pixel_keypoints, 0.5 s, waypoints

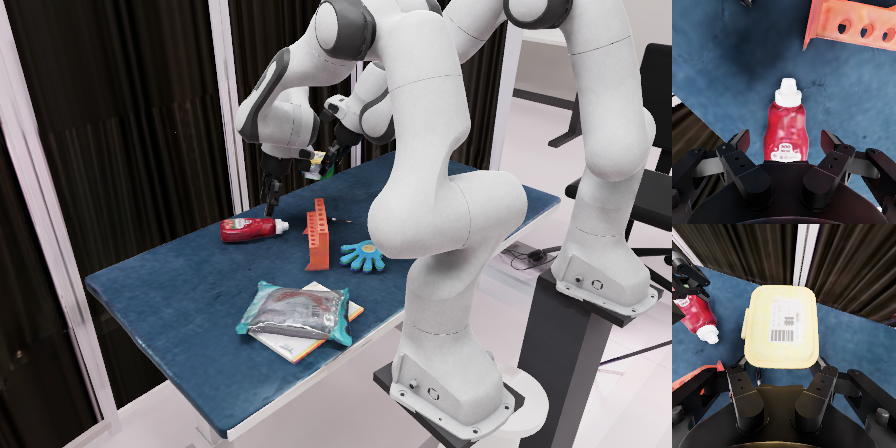R -17 -157 1464, -42 66 62, 45 -44 77, 65. L -182 -46 1387, -25 86 44, 23 49 -84, 85. Camera 735, 0 -87 -50

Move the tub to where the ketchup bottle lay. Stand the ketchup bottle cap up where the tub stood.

R512365500490420511498411489 L439432512432509509428478513
